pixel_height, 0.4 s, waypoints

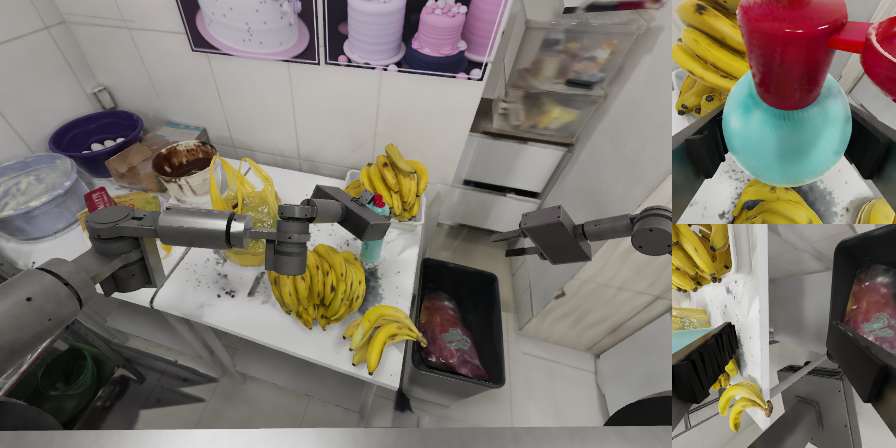R 446 676 523, -60 72 35, 71 68 -18, 65. L 101 578 552, 59 59 55, 69 -2 -72, 59. Base. Camera 807, 0 75 66, 100 0 0

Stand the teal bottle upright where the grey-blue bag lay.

R504246131500500500499 L311178313493499499488 B500500499
